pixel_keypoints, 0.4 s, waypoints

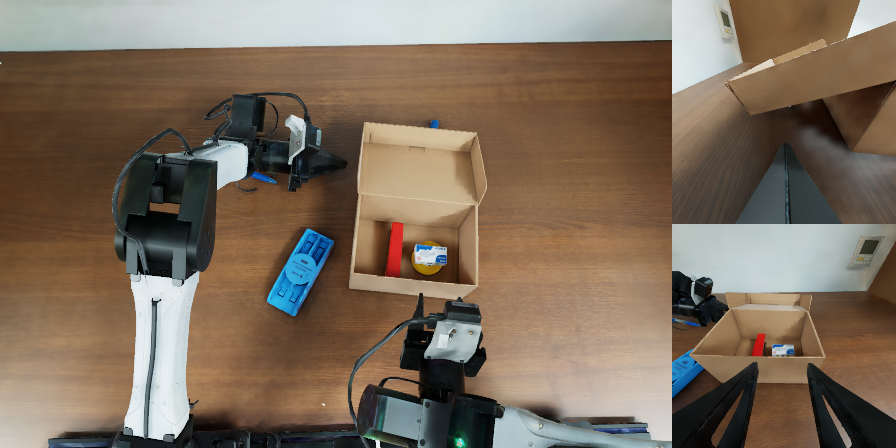R 147 114 667, 11 -77 63, 99 10 -6, 51. L 8 -108 847, 98 8 16, -2 93 -38, 0. Camera 791, 1 -35 -94

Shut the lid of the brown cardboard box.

R605743499578614499628623499 L441401501507421498508407498
